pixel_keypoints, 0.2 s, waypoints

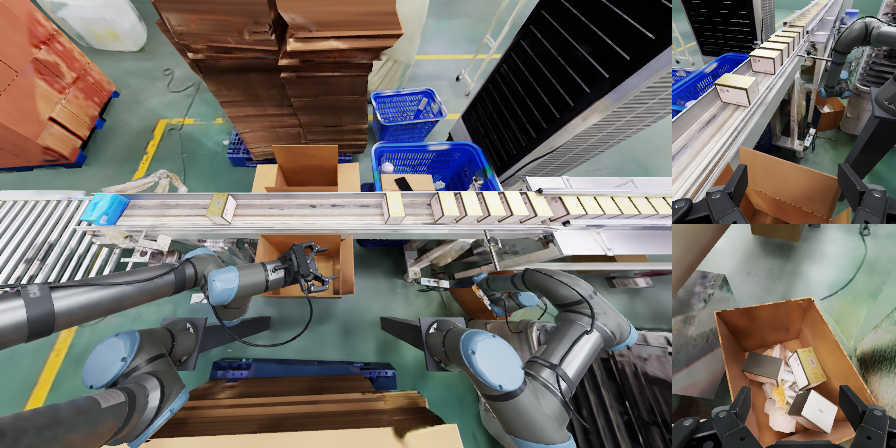R 1085 416 1156, 55 19 81, 26 88 -39, 88. L -15 123 598, 78 -3 63, 34 86 -38, 87. Camera 779, -1 -40 -92

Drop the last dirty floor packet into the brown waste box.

R686606427675589434687617432 L462568499501584495489533503
